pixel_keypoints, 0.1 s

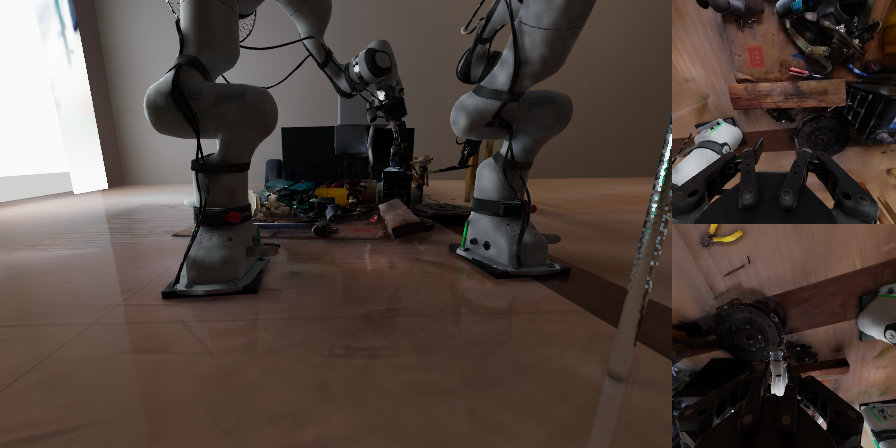R 446 -212 1022, -32 90 31, -22 25 -94, 30. L 237 -246 995, 29 94 16, 10 -20 98, 57. Camera 245, 0 -97 -23

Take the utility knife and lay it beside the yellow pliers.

R656367518639416506640417535 L546338483553393481554392491
